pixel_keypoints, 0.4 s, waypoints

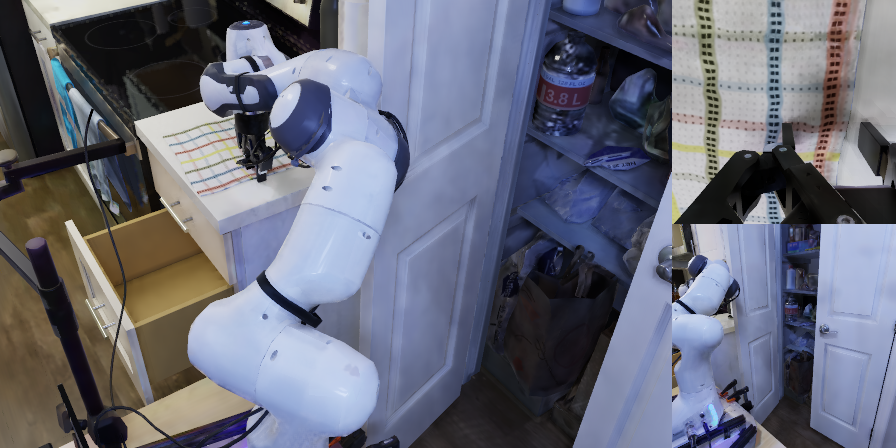R -179 -118 1531, -2 77 64, 52 55 -65, 51. Camera 877, 0 -78 -63

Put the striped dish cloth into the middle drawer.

R416360507419425495423432517
